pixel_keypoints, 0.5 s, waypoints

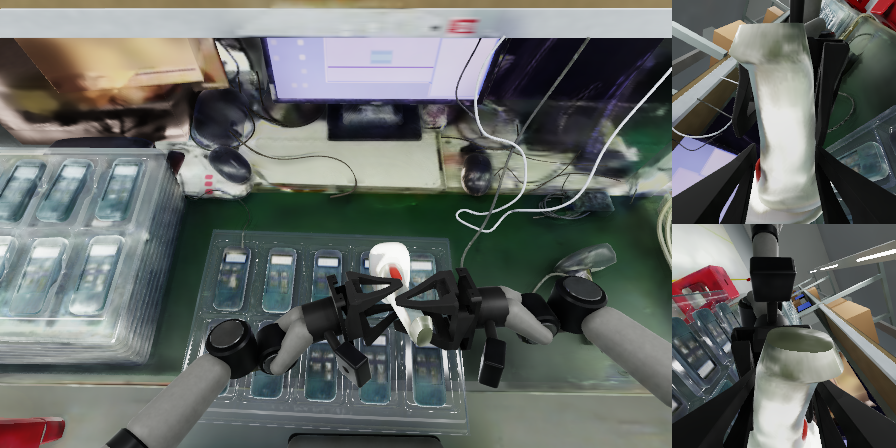R 93 124 531, -100 7 -2, -4 -83 -56, 45. L 87 107 563, 96 -27 10, 17 82 55, 47. Camera 700, -1 -48 -88

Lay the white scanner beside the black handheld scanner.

R651624501566651491567615510 L482646496563639504557574486
